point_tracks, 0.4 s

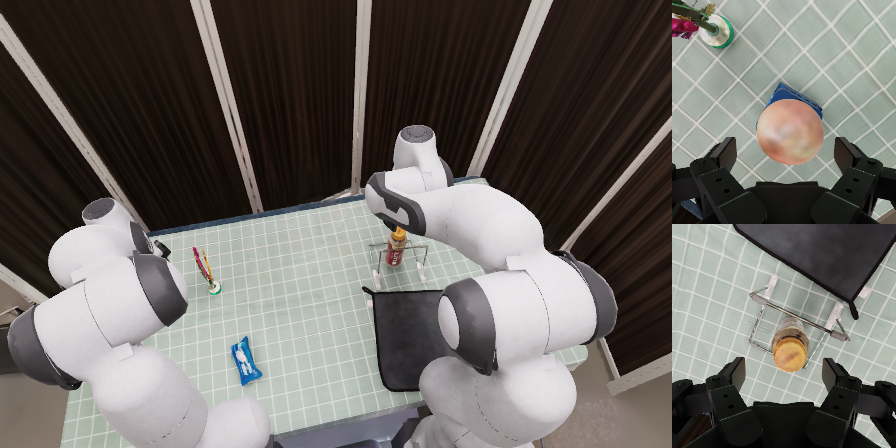R 189 -8 1135, 6 55 83, -84 48 -26, 68. L -517 149 1174, 1 56 83, -54 70 -47, 85. Camera 1160, -1 -57 -82
0: (408.2, 194.2, 1.035)
1: (417.1, 213.5, 1.146)
2: (391.5, 228.7, 1.124)
10: (137.3, 255.4, 1.075)
11: (140.6, 290.6, 1.150)
12: (168.0, 262.7, 1.199)

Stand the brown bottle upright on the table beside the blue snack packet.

0: (405.2, 203.4, 1.075)
1: (411.9, 222.3, 1.186)
2: (387.2, 236.0, 1.160)
10: (126.4, 243.2, 1.015)
11: (130.4, 281.7, 1.088)
12: (159.9, 252.9, 1.138)
